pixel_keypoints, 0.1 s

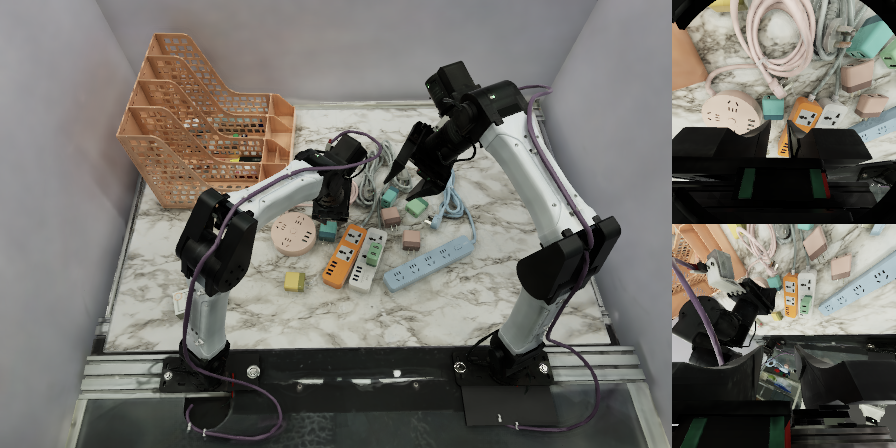R 128 -77 826, -41 31 86, 79 59 17, 49. L -8 -12 1013, 9 18 98, 99 10 -11, 27. Camera 948, 0 -50 -87

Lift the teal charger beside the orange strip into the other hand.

R623420415549436380576471417 L489479506505499506482494505
